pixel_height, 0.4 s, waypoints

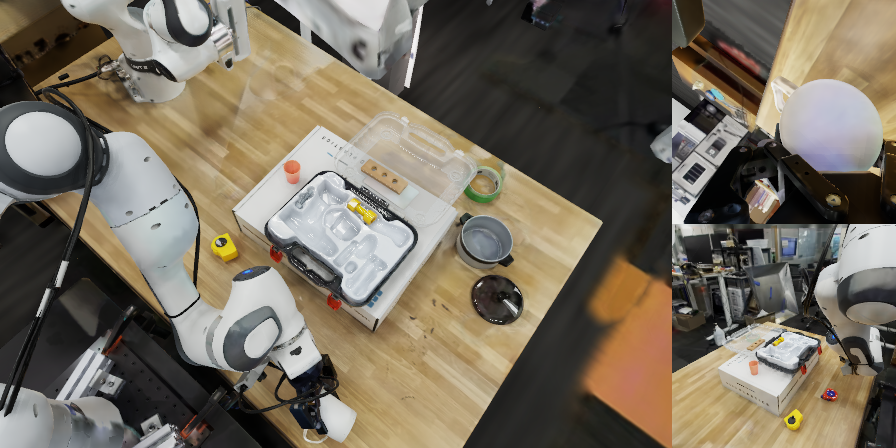R -8 941 50, 39 68 -62, 33 53 78, 69. Camera 1001, 1 89 45, 100 -1 0

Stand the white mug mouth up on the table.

R335415043508508480460
